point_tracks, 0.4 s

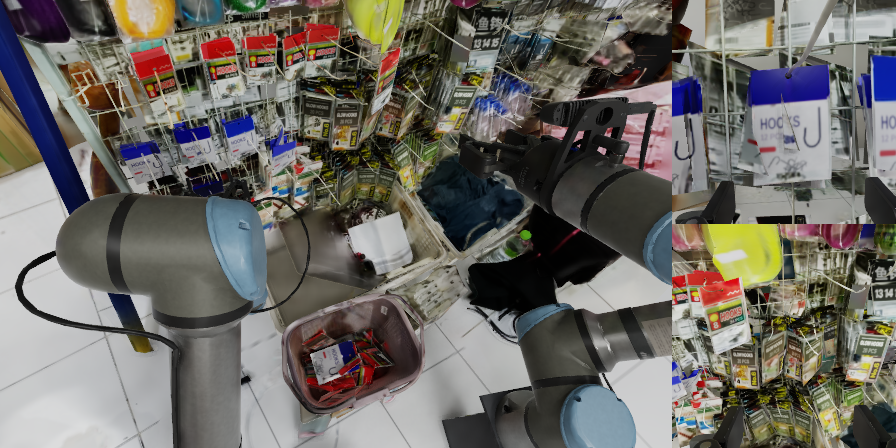R 227 -129 528, -24 -52 82, 97 -14 19, 75. L -293 -112 802, -39 -83 40, 91 -29 29, 85. Camera 1229, 9 -54 -84
0: (543.3, 169.8, 0.429)
1: (457.4, 141.9, 0.519)
2: (513.3, 135.9, 0.537)
10: (222.0, 218.0, 0.754)
11: (231.2, 169.5, 0.817)
12: (184.7, 181.1, 0.787)

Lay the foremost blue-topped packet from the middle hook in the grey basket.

0: (543.1, 169.8, 0.429)
1: (457.4, 141.9, 0.519)
2: (513.2, 135.9, 0.537)
10: (217.1, 206.3, 0.781)
11: (225.8, 158.5, 0.838)
12: (180.5, 169.3, 0.808)
